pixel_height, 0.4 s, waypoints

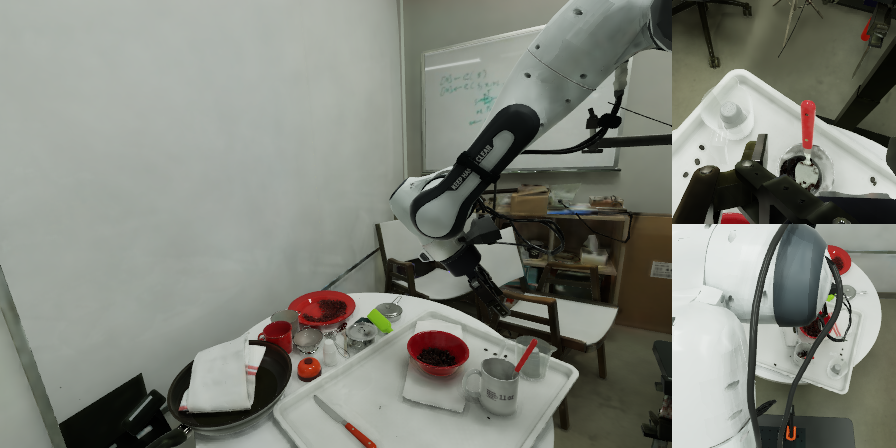R 337 379 639, 62 76 -19, -29 0 -96, 83. Camera 639, -2 26 97, 100 7 0

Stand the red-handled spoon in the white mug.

done
